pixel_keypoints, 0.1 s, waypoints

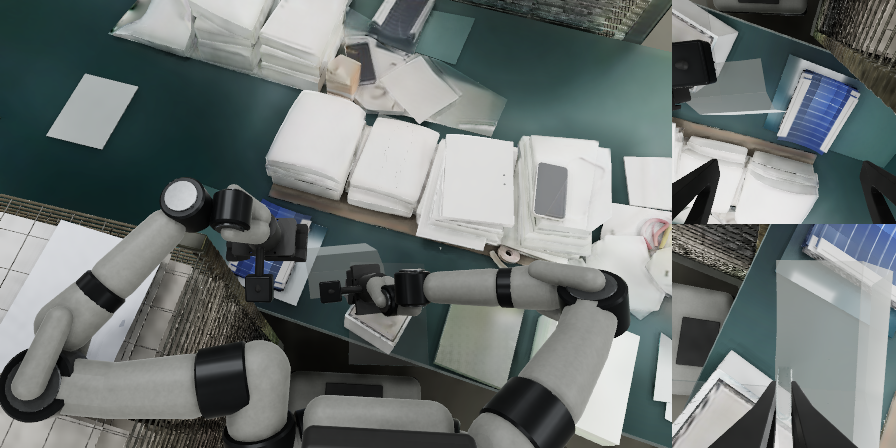R 29 152 1065, -43 21 88, -10 -98 18, 9. L -113 54 870, 5 38 92, -100 -1 6, 89. Camera 1212, 0 -39 -92

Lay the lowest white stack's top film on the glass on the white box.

R558639459532655464532640465
